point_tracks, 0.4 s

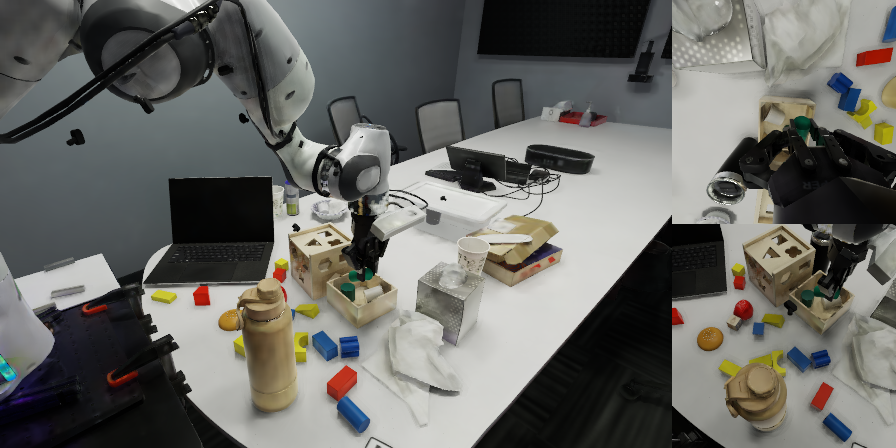R 71 117 889, 1 90 44, -75 30 -59, 28. Camera 630, -1 -90 -44
0: (367.4, 228.0, 0.836)
1: (373.0, 269.4, 0.903)
2: (358.6, 277.1, 0.874)

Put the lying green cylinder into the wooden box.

0: (364.0, 235.6, 0.864)
1: (364.3, 276.8, 0.925)
2: (361.2, 281.1, 0.909)
